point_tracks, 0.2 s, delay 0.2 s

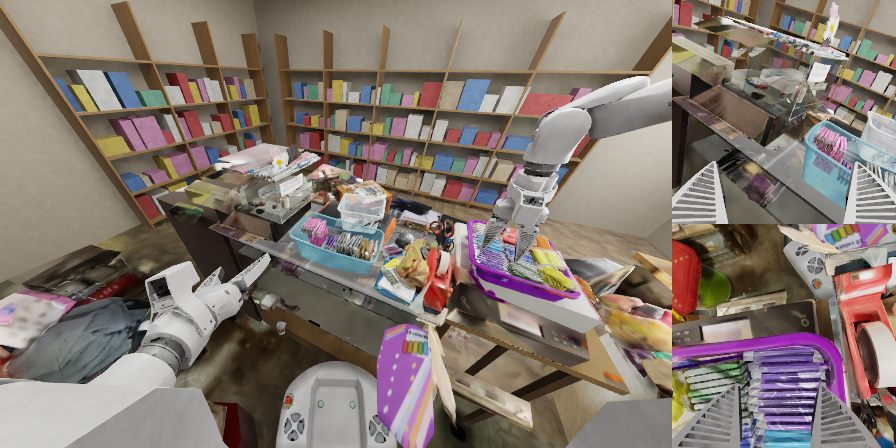R 486 83 575, 8 84 53, -80 -26 53, 70. L -236 105 496, 0 -30 95, 95 -29 -9, 119. Base. Camera 593, 2 -80 -60
0: (516.6, 217.1, 0.511)
1: (519.5, 257.2, 0.551)
2: (481.4, 247.0, 0.599)
10: (215.9, 295.7, 0.382)
11: (268.7, 257.6, 0.489)
12: (219.4, 272.1, 0.503)
base: (0.000, 0.000, 0.000)

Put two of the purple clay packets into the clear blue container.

0: (513.6, 222.4, 0.519)
1: (516.4, 261.3, 0.561)
2: (479.3, 250.8, 0.608)
10: (216.0, 295.6, 0.382)
11: (268.7, 257.6, 0.490)
12: (219.6, 272.1, 0.503)
